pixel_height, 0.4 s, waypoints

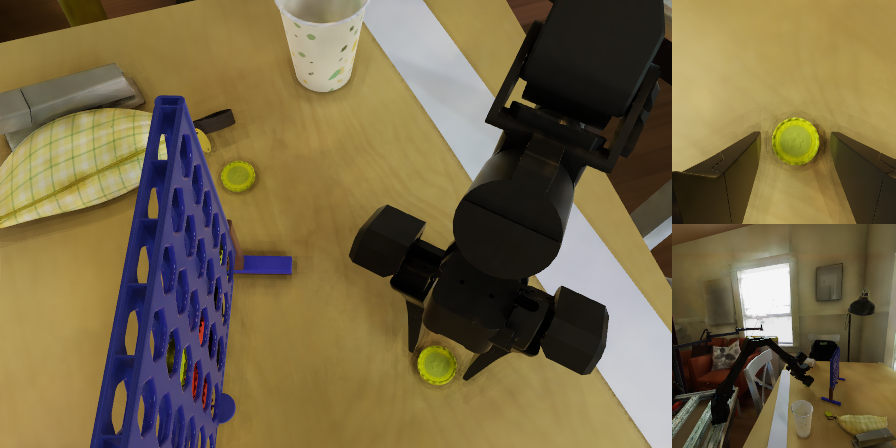R 84 508 145, -26 84 -48, -88 0 48, 43. Camera 532, 0 89 46, 100 0 0

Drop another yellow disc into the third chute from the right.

R439361014500500500501
